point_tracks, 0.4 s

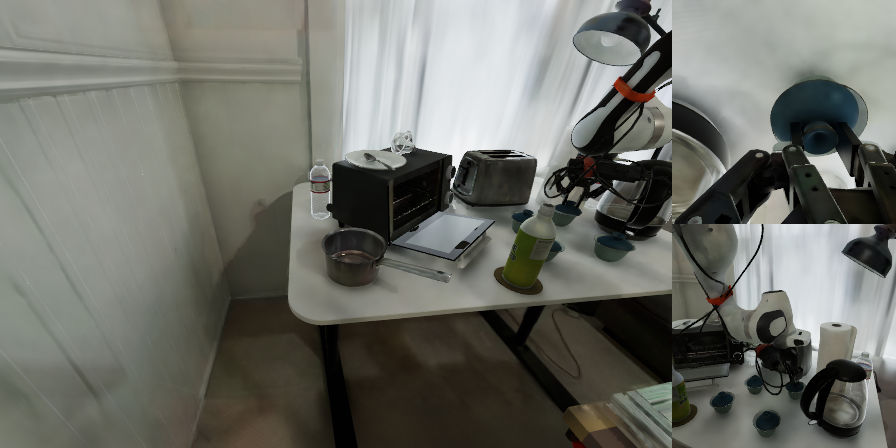R 738 -70 859, 14 76 64, -83 -26 50, 27. Camera 433, 1 -88 -48
0: (588.4, 167.8, 0.783)
1: (581.0, 203.5, 0.848)
2: (562.1, 200.2, 0.871)

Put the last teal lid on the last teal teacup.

0: (585.3, 168.9, 0.795)
1: (572.3, 203.0, 0.867)
2: (564.5, 201.5, 0.877)
